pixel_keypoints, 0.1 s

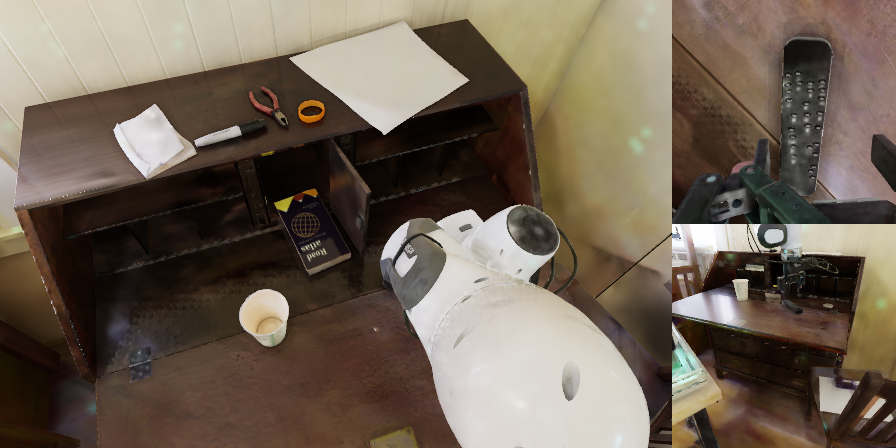R 204 128 833, -9 35 93, -36 86 -36, 76. Camera 837, 0 -56 -83

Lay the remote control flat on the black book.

R628570523610560519599623524
